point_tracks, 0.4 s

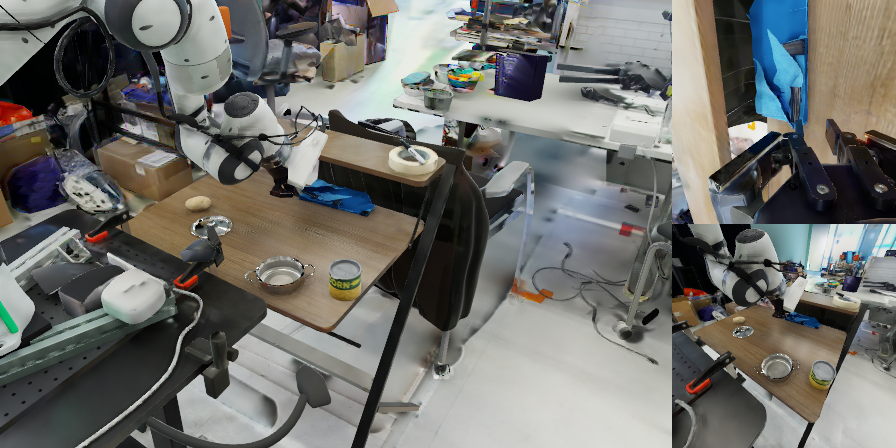R -95 -90 1330, 26 41 88, -38 87 -30, 24. Camera 705, 0 -84 -54
0: (280.9, 163.0, 1.225)
1: (301.2, 180.1, 1.337)
2: (294.0, 195.2, 1.324)

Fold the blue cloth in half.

0: (284.3, 166.8, 1.245)
1: (304.3, 182.7, 1.357)
2: (297.7, 197.8, 1.344)
